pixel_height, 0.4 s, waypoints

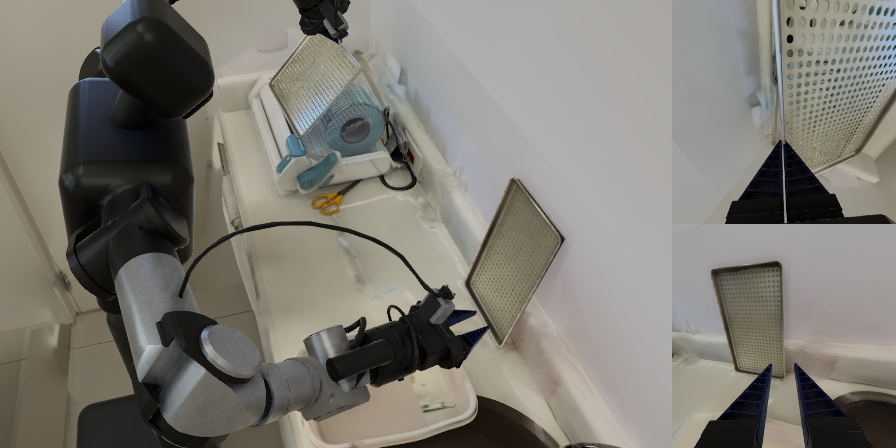R 244 838 632, 86 12 49, 49 4 -87, 33. L 6 681 1351, 41 87 27, -82 48 -32, 5. Camera 997, 0 69 72, 100 0 0

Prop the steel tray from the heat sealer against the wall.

R478321158500500500501 L349033345474485498495
